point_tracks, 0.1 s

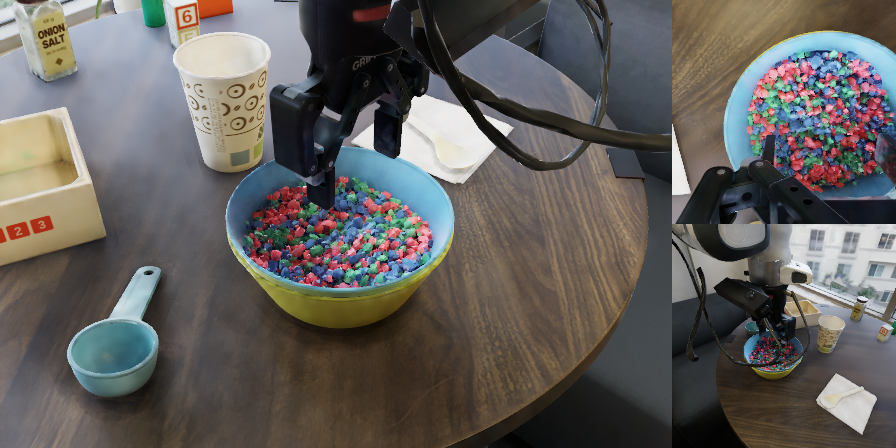R 14 -37 554, 0 75 67, -64 51 -57, 74. Camera 442, 0 -76 -65
0: (358.3, 22.8, 0.474)
1: (393.4, 144.8, 0.581)
2: (312.8, 206.1, 0.527)

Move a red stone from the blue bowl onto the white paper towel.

0: (344.8, 23.4, 0.478)
1: (383.7, 147.0, 0.583)
2: (300.5, 206.8, 0.528)
